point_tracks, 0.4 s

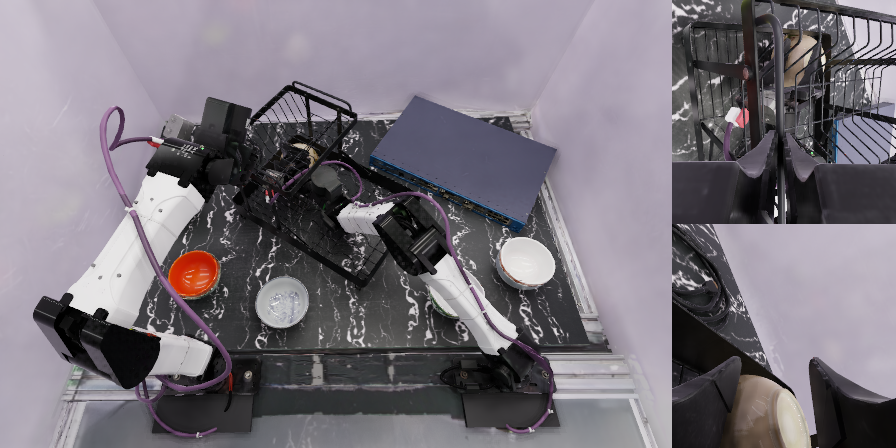R -149 -180 980, -79 -58 21, 37 -72 -58, 52. L -180 -121 740, -21 -26 94, 45 -88 -14, 6. Camera 850, -2 -51 -86
0: (314.7, 180.7, 0.955)
1: (275.6, 166.6, 1.001)
2: (283.3, 144.0, 0.959)
10: (244.1, 170.8, 0.627)
11: (248.0, 157.3, 0.738)
12: (242.7, 169.0, 0.742)

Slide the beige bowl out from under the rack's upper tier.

0: (320.0, 180.9, 0.962)
1: (282.7, 167.1, 1.016)
2: (289.8, 144.9, 0.974)
10: (247.6, 176.9, 0.643)
11: (250.1, 168.0, 0.757)
12: (245.8, 176.8, 0.759)
